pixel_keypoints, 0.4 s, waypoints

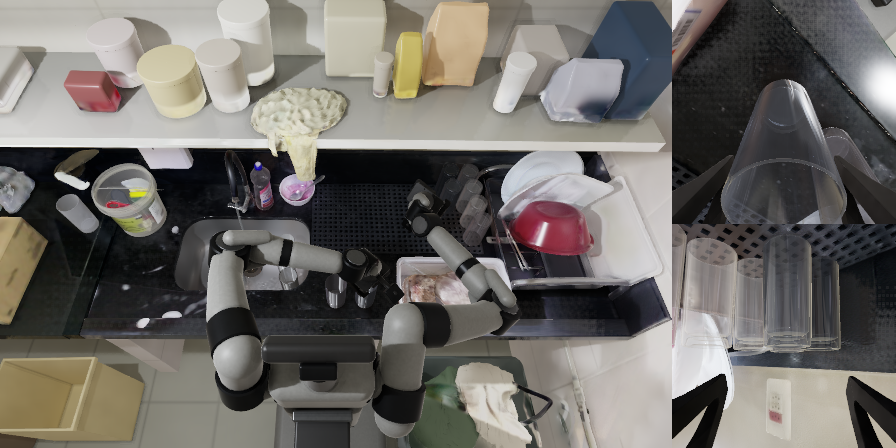R 315 -86 1301, 57 -19 80, -71 -61 36, 77. L 91 180 1197, 0 54 84, -71 59 -38, 62. Camera 1235, 0 -52 -85

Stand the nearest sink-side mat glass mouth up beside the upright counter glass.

R585468508614473506587444509 L534563502525598509536584495
